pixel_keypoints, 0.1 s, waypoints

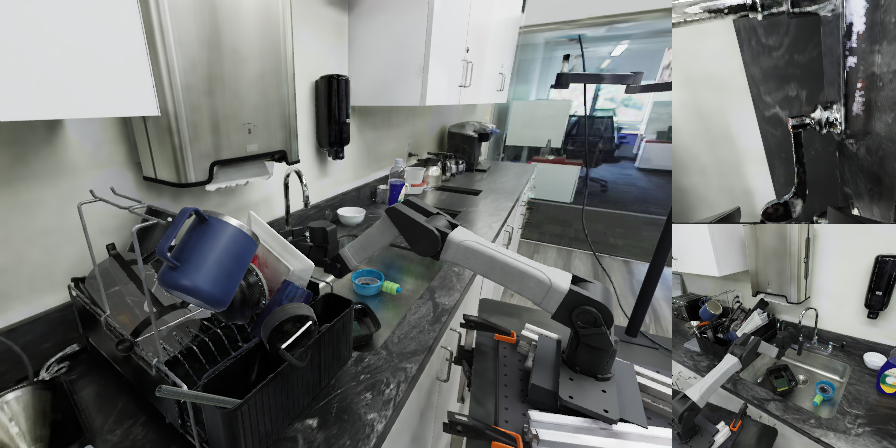R -203 76 906, -85 -10 52, -1 98 18, 74. Camera 620, -1 -94 -35

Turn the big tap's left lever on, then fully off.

R456554515422519514424571514
